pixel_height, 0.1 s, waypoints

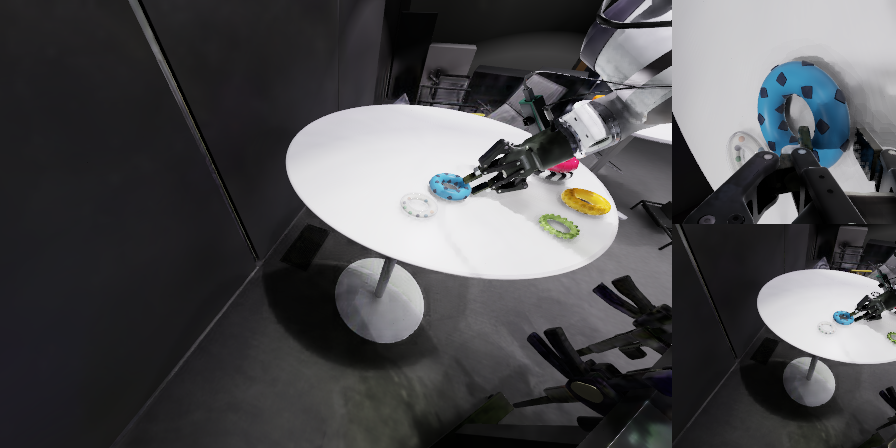R 335 299 419, -69 71 12, 70 70 -14, 37. Camera 328, 1 73 69, 100 -1 0

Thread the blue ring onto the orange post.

R469186022502501501494
